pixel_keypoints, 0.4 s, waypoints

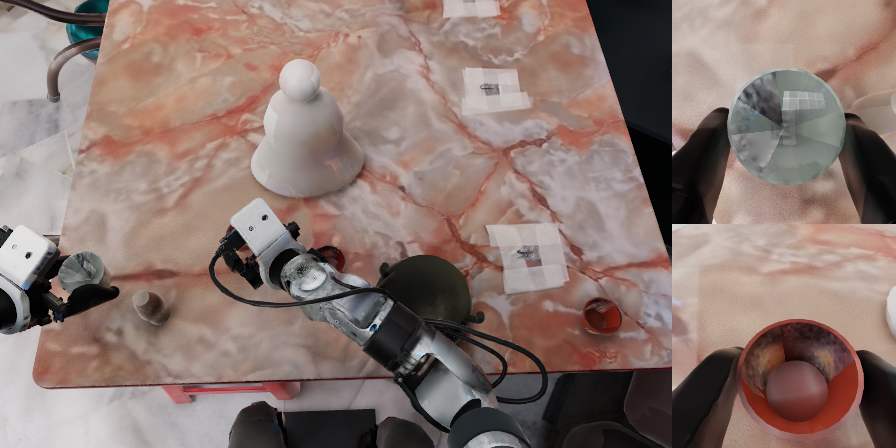R -127 15 721, -60 -36 71, 72 -63 28, 48. L -319 69 673, 36 -18 91, 84 49 -24, 56. Camera 1059, 0 -41 -91

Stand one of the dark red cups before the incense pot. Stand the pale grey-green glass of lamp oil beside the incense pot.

R471649464400618464426573461 L244559542335544539301511532
